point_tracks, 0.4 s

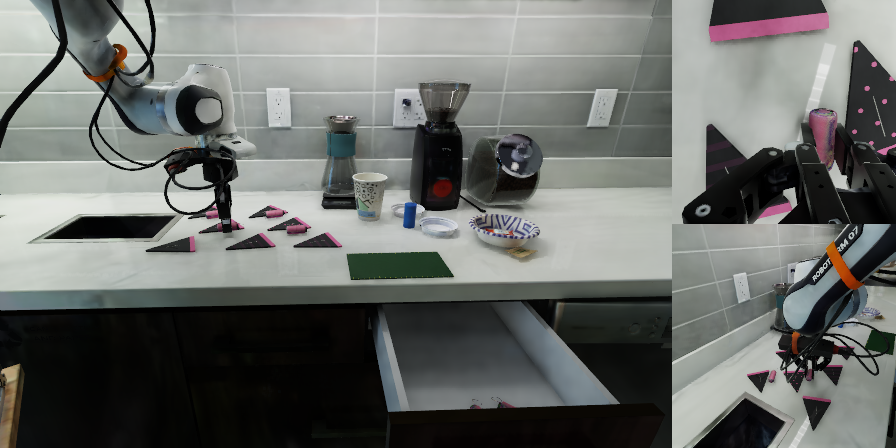R -259 3 857, -1 93 38, -26 -37 89, 19. Camera 351, 0 -93 -38
0: (221.1, 176.2, 0.811)
1: (226.9, 228.6, 0.839)
2: (227.1, 222.5, 0.874)

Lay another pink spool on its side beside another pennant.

0: (221.0, 179.8, 0.814)
1: (226.7, 230.6, 0.849)
2: (226.8, 226.9, 0.870)
